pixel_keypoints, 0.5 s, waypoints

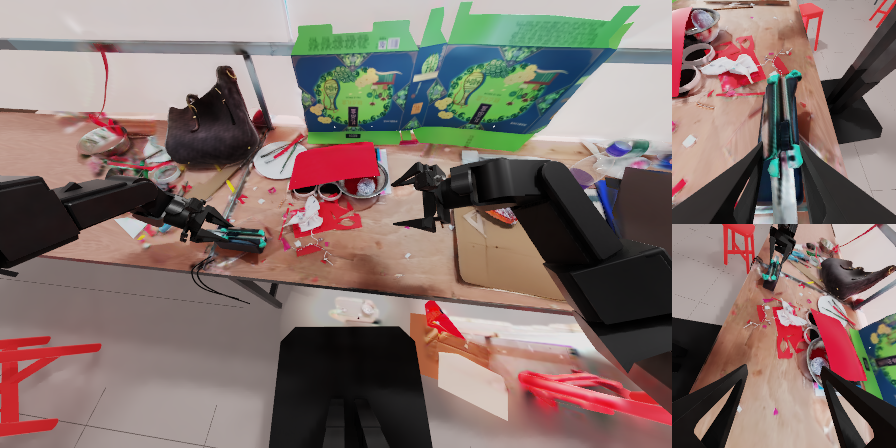R 133 -43 454, -75 12 65, -1 -98 18, 83. L -293 25 574, 80 40 46, -14 86 -49, 38. Base. Camera 566, -2 -50 -86

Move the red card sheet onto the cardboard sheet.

R625451500563507499560434501 L343486500386538485399493514 B500500500
